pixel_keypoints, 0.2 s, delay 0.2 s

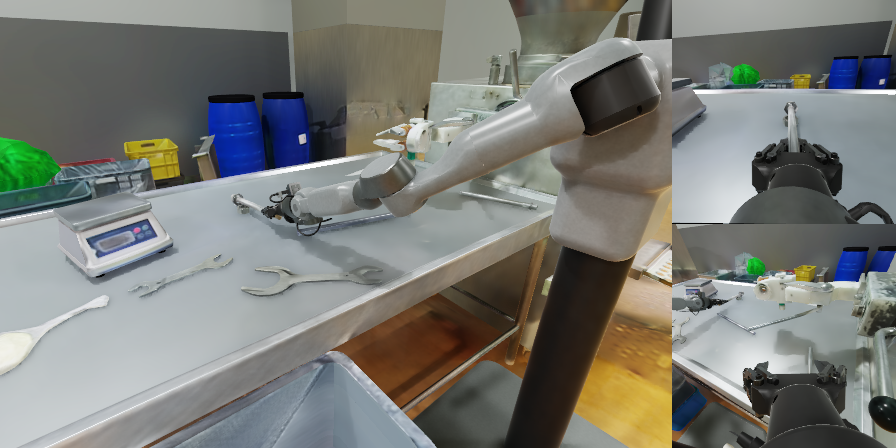R 735 -276 1171, -72 38 58, 46 -36 81, 89. L -250 -47 1212, -63 1 77, 74 -28 61, 20. Camera 506, -1 -91 -41

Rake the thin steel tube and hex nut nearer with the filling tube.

L456487468439487466435489476
